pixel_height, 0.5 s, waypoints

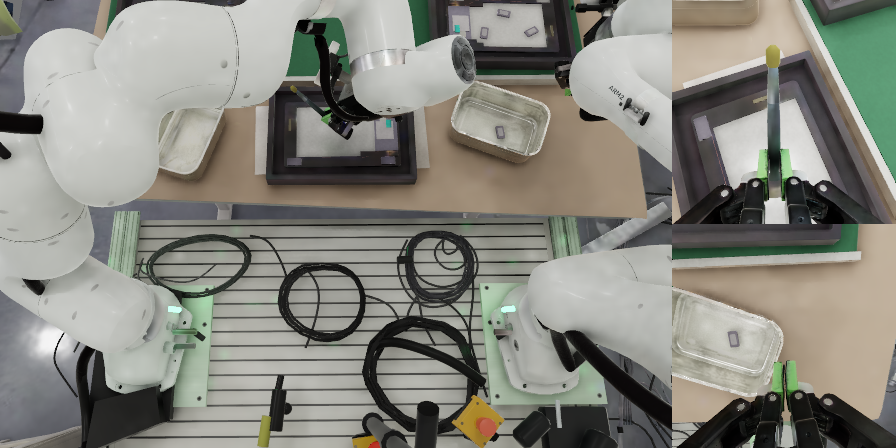R 435 813 526, 0 98 18, 100 0 0, 0. L -11 887 509, -57 80 19, 33 1 94, 8. Camera 973, 0 95 31, 100 0 0

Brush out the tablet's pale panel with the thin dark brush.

R573088160500500500499 L356112082500500501492
